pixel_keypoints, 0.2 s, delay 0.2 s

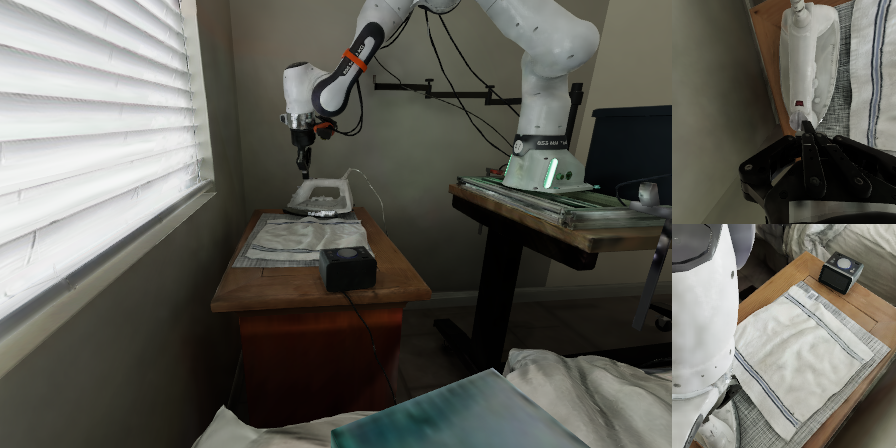R -102 -165 1101, 3 84 54, -12 54 -83, 0. Camera 315, 1 -95 -30

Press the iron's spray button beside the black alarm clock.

R467382503471430503470435503
